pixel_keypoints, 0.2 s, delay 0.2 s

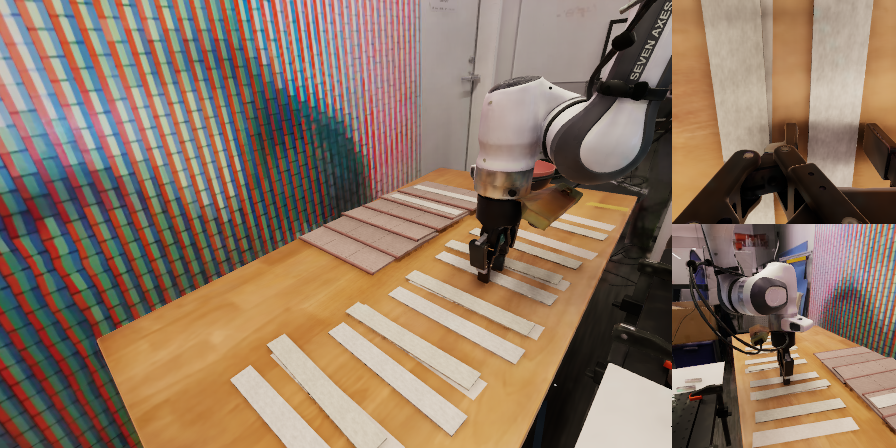R 304 93 641, 11 89 44, -77 36 -54, 47. Camera 396, -9 -90 -43

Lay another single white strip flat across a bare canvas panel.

R661485496657565477652572516
